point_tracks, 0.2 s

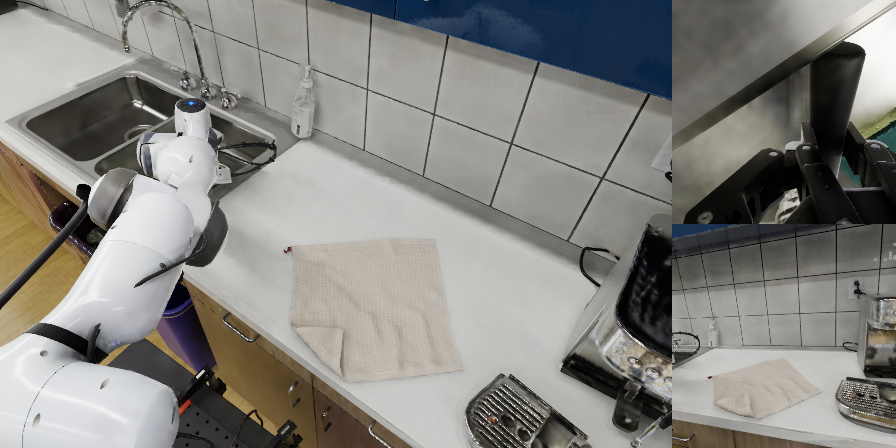R -406 -96 1364, -17 55 81, -93 18 -32, 26. Camera 832, 0 -70 -72
0: (198.0, 165.7, 1.266)
1: (208.7, 190.9, 1.371)
2: (193.1, 193.2, 1.357)

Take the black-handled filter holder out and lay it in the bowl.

0: (198.0, 166.2, 1.265)
1: (214.2, 190.5, 1.376)
2: (187.6, 194.5, 1.351)
